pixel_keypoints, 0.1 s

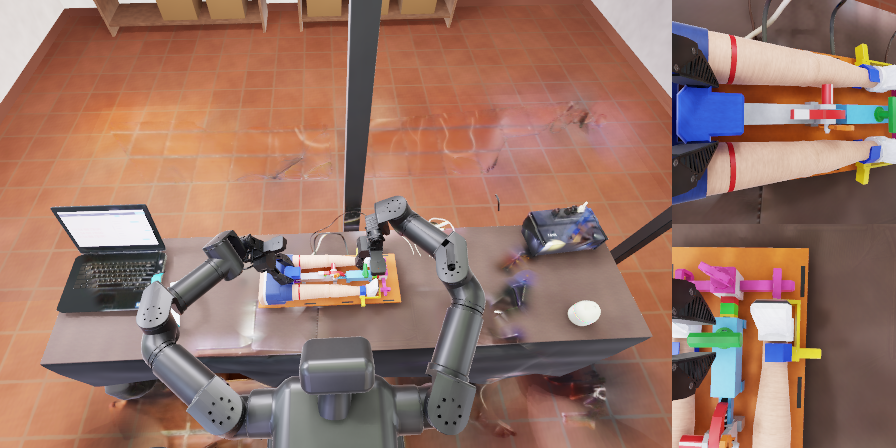R 112 154 1335, 0 53 85, -100 6 -4, 27. L -170 184 1349, 50 44 75, 5 85 -53, 52. Camera 1339, 0 -54 -84

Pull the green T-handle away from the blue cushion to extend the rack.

R532541505534563504525564505 L434556500454585502455562498
